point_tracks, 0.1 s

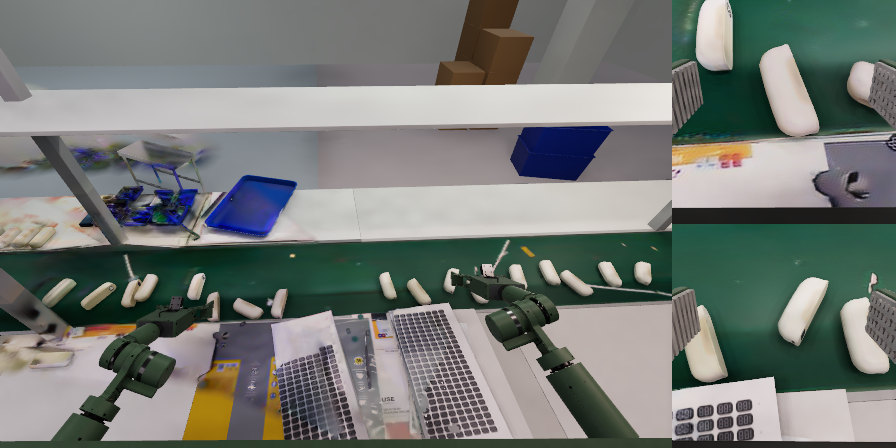R 411 161 916, 1 -2 100, 100 2 -1, 85. L -429 247 900, -2 -1 100, 100 2 2, 85. Base. Camera 914, 1 -74 -67
0: (486.0, 283.7, 0.796)
1: (449.8, 274.8, 0.916)
2: (483.3, 275.5, 0.916)
10: (176.9, 316.2, 0.780)
11: (214.6, 303.9, 0.901)
12: (180.4, 303.3, 0.900)
base: (0.000, 0.000, 0.000)

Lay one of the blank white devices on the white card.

10: (176.9, 316.2, 0.780)
11: (214.6, 303.9, 0.901)
12: (180.3, 303.3, 0.899)
base: (0.010, -0.001, 0.000)
